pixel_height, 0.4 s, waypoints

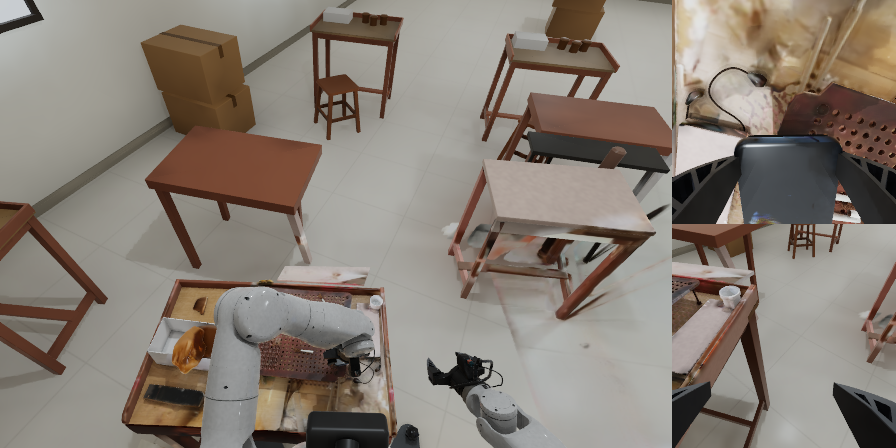R 343 1047 409, -20 58 79, 97 3 22, 89. L 46 1088 431, -6 99 15, -97 -2 -24, 74. Camera 1205, 1 74 68, 100 -2 0

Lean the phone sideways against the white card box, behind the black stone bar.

R444360157500500500499 L304375120498446504459
